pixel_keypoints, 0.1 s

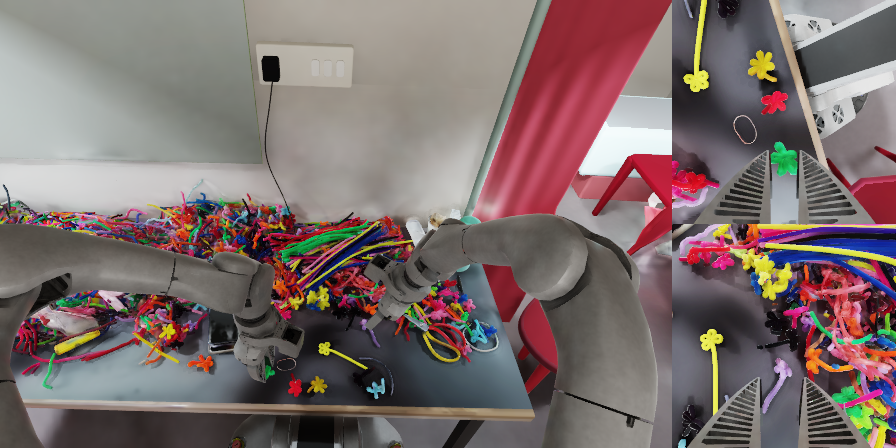R 100 241 1039, -28 55 79, 59 -55 59, 46. L -162 332 921, -4 71 70, -31 66 -69, 30. Camera 962, 3 -72 -70

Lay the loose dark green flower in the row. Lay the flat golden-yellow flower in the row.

R557612500531655498547626502 L425682510426735511434709506
